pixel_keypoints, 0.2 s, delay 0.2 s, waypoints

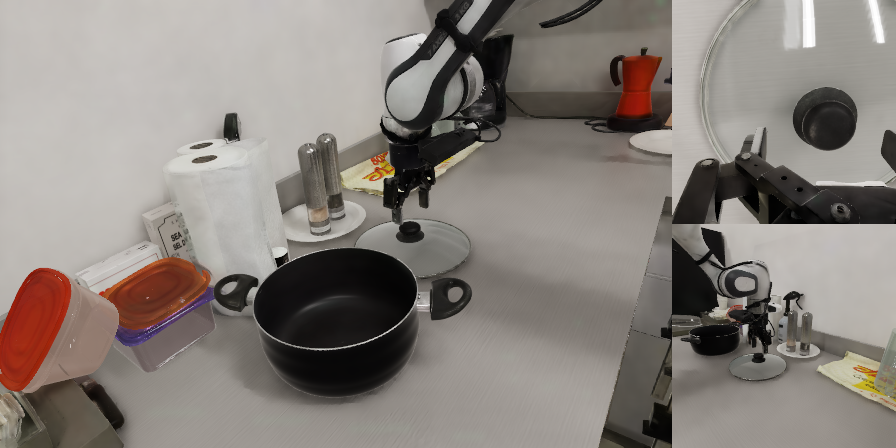R 156 -16 852, 13 89 44, -69 40 -60, 84. Camera 457, -12 -89 -44

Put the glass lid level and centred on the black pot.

R572413502588481502559510503
